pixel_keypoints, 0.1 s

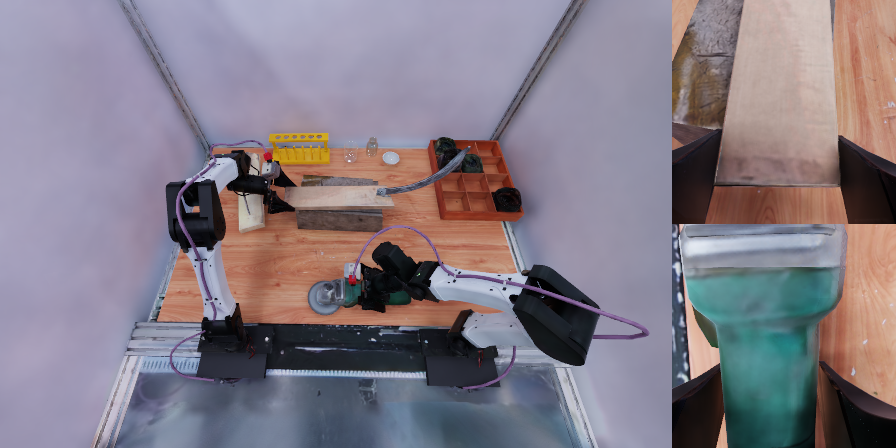R 82 211 830, -68 38 63, 4 -83 55, 63. L -141 -89 913, 96 12 24, 2 87 -49, 81. Camera 857, -2 -51 -86

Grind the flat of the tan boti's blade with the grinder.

R558585482523610494523589466 L419450500456471514457449492
